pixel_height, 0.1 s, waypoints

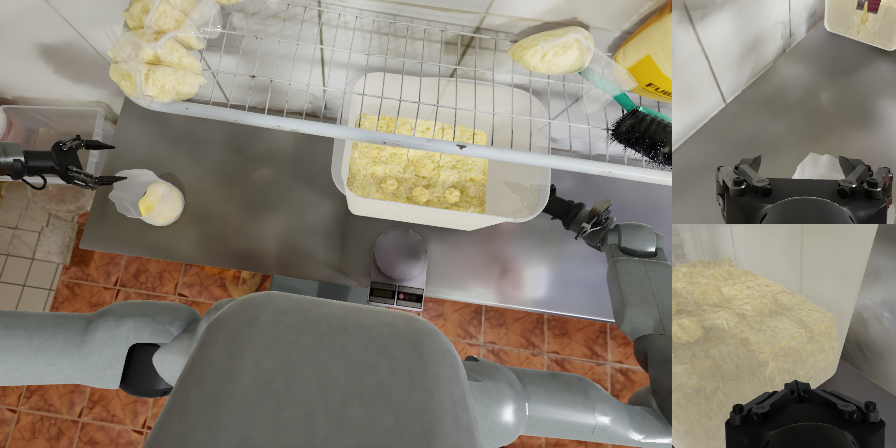R 469 855 290, -60 51 62, 72 0 69, 0. L -528 736 301, 60 74 30, 45 0 -89, 88. Camera 963, 0 98 20, 100 0 0

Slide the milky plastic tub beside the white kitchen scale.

R503182111501500500500 L118163242499500500501
